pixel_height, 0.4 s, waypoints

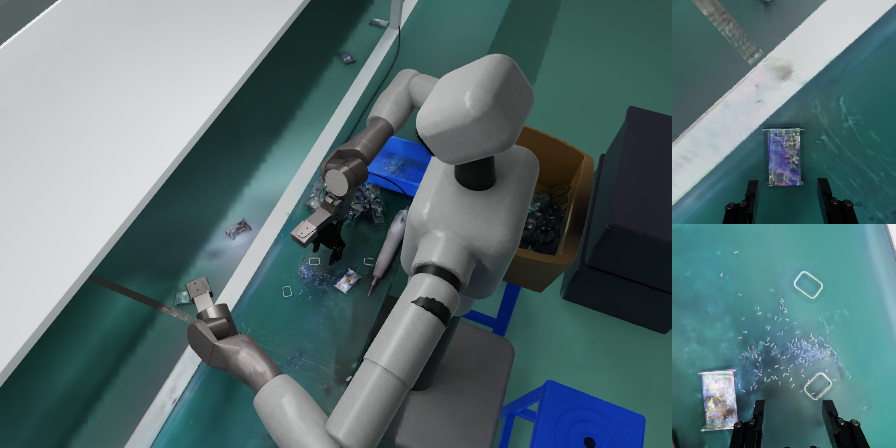R -33 1175 740, -20 96 -22, -74 0 68, 50. L -260 1178 478, -12 96 25, 90 0 44, 52. Camera 1236, 0 81 58, 100 0 0

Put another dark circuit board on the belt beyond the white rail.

R350267061502492498499 L224352058500500499501
